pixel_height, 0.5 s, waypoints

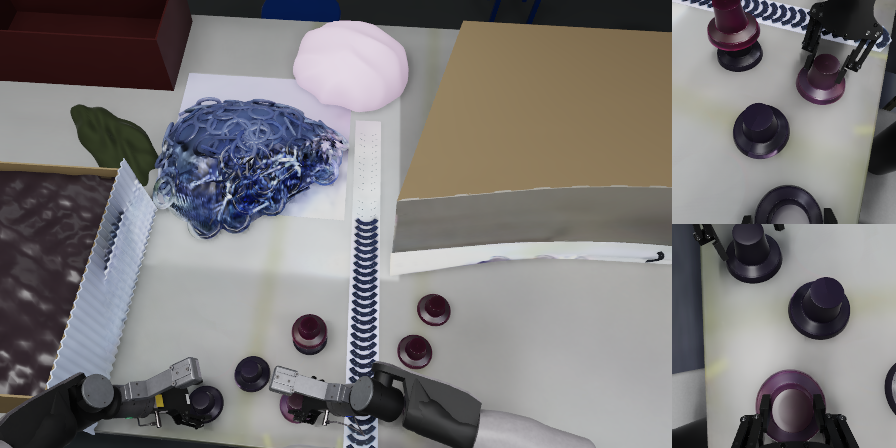R -59 1181 237, -55 82 14, 25 0 97, 40. L -261 1179 237, 55 82 18, 31 0 -95, 70. Camera 1222, 1 87 49, 100 -2 0

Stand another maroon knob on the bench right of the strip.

R315389082500508500480 L214395092500502500501
